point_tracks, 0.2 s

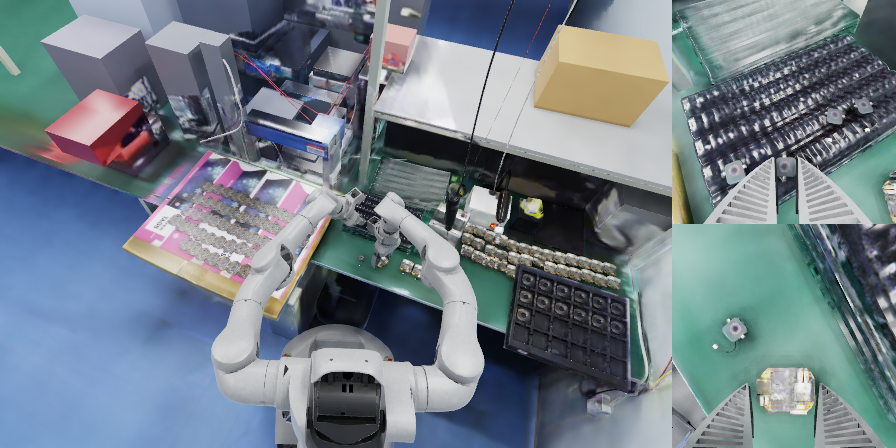R 186 151 1484, -2 57 82, 78 -51 37, 66. L 104 -19 1499, 43 18 88, 62 66 -43, 19. Camera 1332, 2 -57 -82
0: (385.3, 245.6, 1.386)
1: (373.6, 266.6, 1.468)
2: (389.0, 255.2, 1.500)
10: (349.6, 213.6, 1.392)
11: (364.3, 222.6, 1.490)
12: (358.1, 216.5, 1.507)

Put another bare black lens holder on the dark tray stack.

0: (384.7, 245.9, 1.392)
1: (373.0, 266.8, 1.475)
2: (388.6, 255.1, 1.507)
10: (349.3, 213.1, 1.394)
11: (363.0, 221.0, 1.494)
12: (358.8, 216.8, 1.506)
